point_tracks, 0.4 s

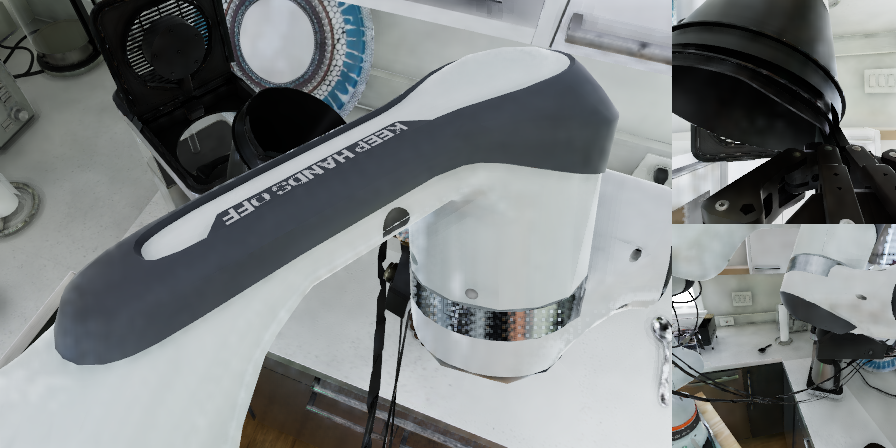R -63 -60 514, -78 -21 59, -56 67 -49, 3. Camera 847, 0 -57 -82
0: (370.6, 185.0, 0.443)
1: (281.1, 158.1, 0.520)
2: (266.9, 172.2, 0.508)

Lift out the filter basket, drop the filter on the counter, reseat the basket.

0: (313.1, 123.3, 0.454)
1: (234.5, 124.1, 0.536)
2: (226.3, 139.4, 0.529)
